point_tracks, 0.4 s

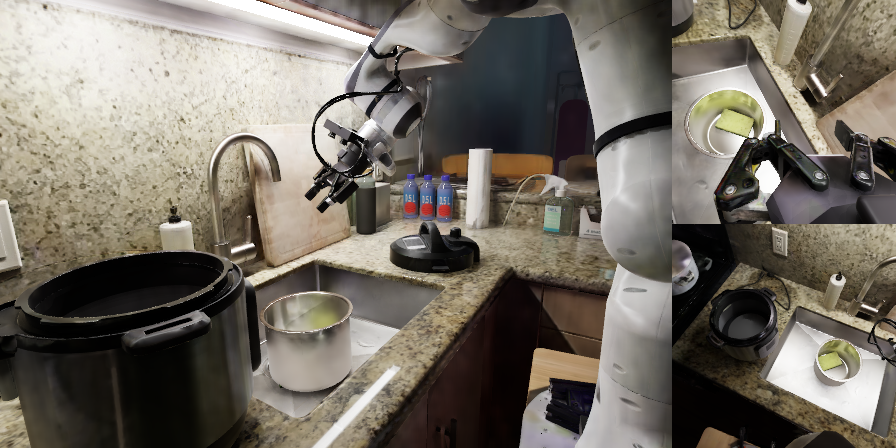R -52 -50 940, -69 72 2, -43 -43 79, 70. Camera 354, -3 -97 -23
0: (348.9, 166.6, 0.937)
1: (321.6, 210.7, 0.904)
2: (307.1, 195.9, 0.976)

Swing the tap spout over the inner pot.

0: (333.0, 143.4, 0.989)
1: (294.0, 173.1, 0.953)
2: (295.0, 169.9, 1.041)
